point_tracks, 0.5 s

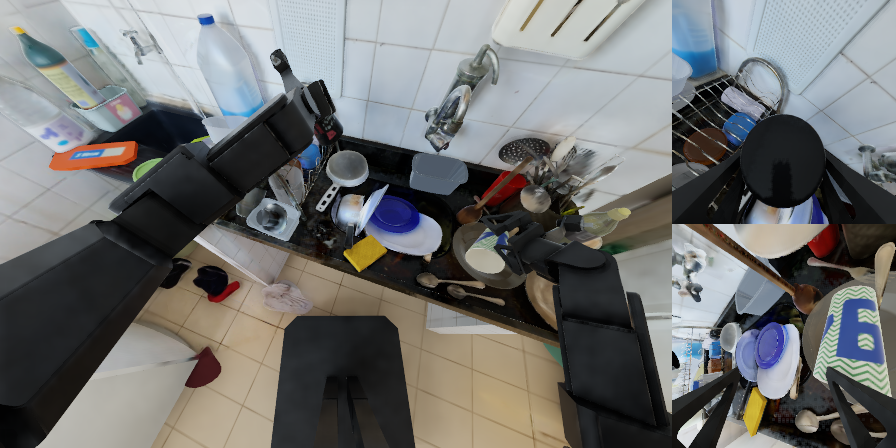R 395 25 471, -14 -32 94, 61 72 34, 99. L -57 -297 480, 11 -56 82, 88 -32 -34, 67. Base. Camera 570, 0 -50 -86
0: (551.4, 257.6, 0.359)
1: (485.5, 216.7, 0.451)
2: (500.8, 250.1, 0.492)
10: (301.0, 110.8, 0.381)
11: (328.3, 98.5, 0.465)
12: (299.6, 116.8, 0.495)
base: (0.000, 0.000, 0.000)

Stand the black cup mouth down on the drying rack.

0: (579.5, 275.5, 0.359)
1: (507.5, 234.7, 0.464)
2: (530.0, 268.2, 0.487)
10: (283.7, 82.0, 0.404)
11: (307.7, 89.9, 0.510)
12: (278.6, 94.4, 0.512)
